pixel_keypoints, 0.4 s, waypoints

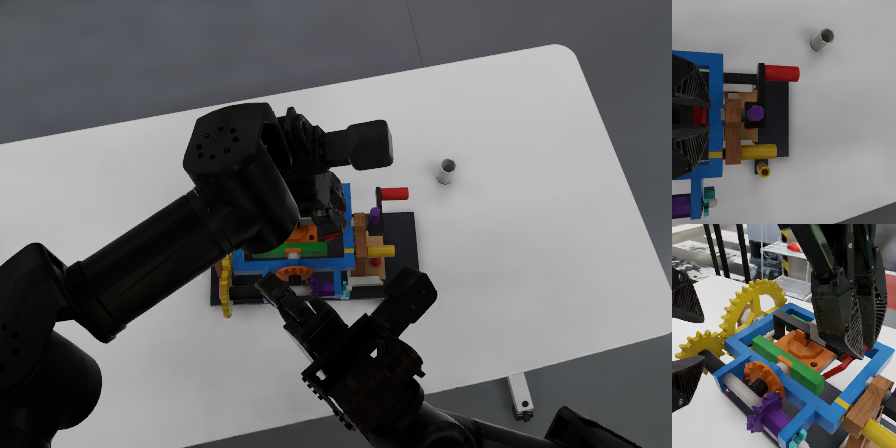R -86 90 904, -51 -29 81, 46 70 54, 30. L 5 -14 974, 33 32 89, 4 94 -35, 16. Camera 1099, 0 -37 -93

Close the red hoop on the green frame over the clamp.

R479659500424582499445622501 L457437498495493499494473493
